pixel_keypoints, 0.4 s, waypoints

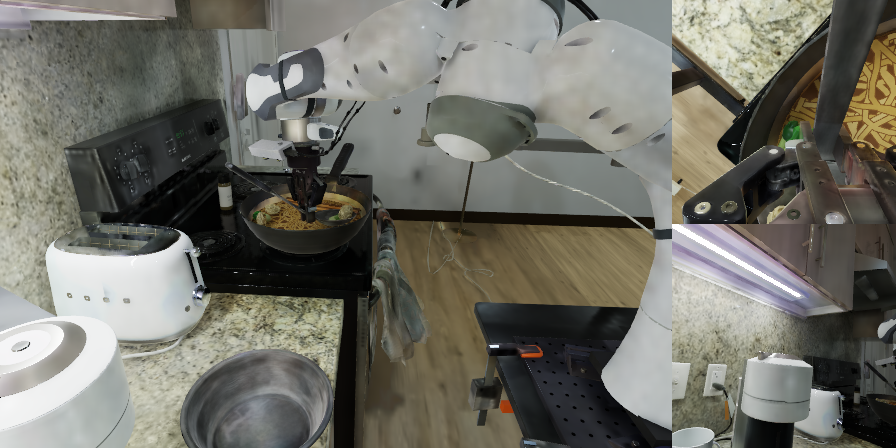R -65 -18 946, 5 96 28, -59 -20 78, 19. Camera 491, 0 -91 -41

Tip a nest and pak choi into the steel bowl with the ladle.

R464390503474469511468469493
